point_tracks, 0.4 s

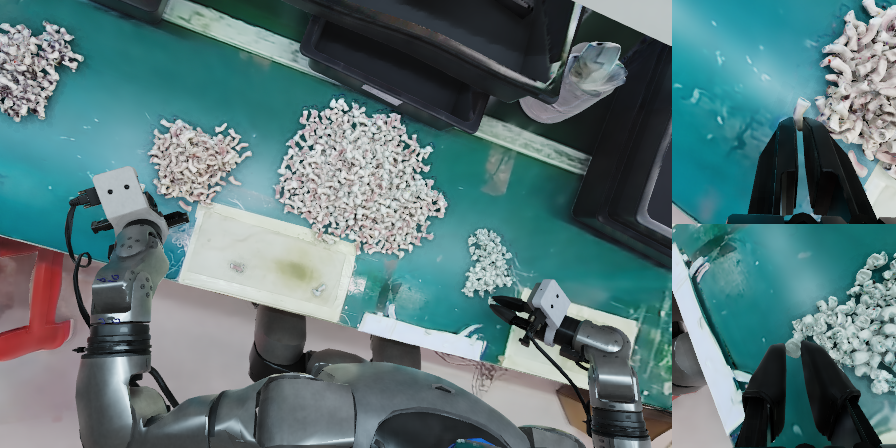R 274 137 748, -74 -27 62, 60 -69 41, 11. L -290 -40 652, -34 -52 78, 93 -32 19, 5. Camera 735, 20 0 -98
0: (570.5, 333.6, 0.674)
1: (491.7, 310.6, 0.742)
2: (499.7, 296.9, 0.754)
10: (141.9, 241.8, 0.558)
11: (150.9, 195.0, 0.655)
12: (134.0, 200.1, 0.650)

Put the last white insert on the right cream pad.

0: (588.7, 363.1, 0.676)
1: (510.7, 332.9, 0.749)
2: (517.5, 322.4, 0.758)
10: (141.8, 241.9, 0.558)
11: (149.7, 195.3, 0.654)
12: (134.8, 199.9, 0.650)
